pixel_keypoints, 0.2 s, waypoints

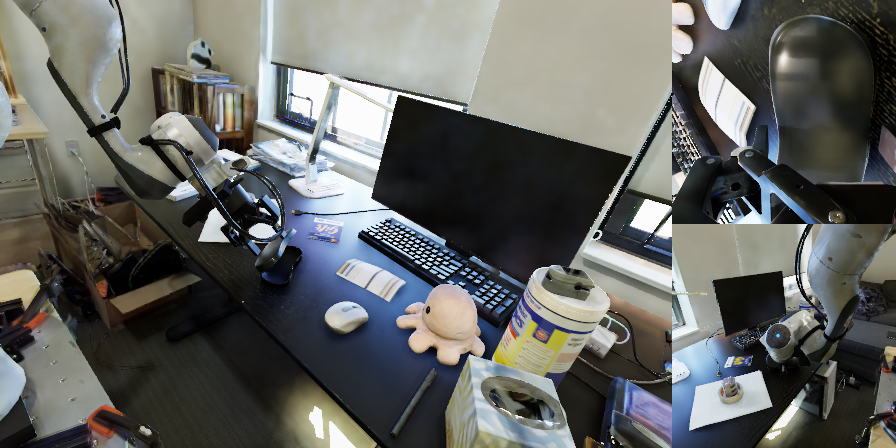R -152 50 796, 60 76 25, -78 49 40, 83. Camera 491, 13 -88 -45

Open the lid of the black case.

R409452475454511495414530487
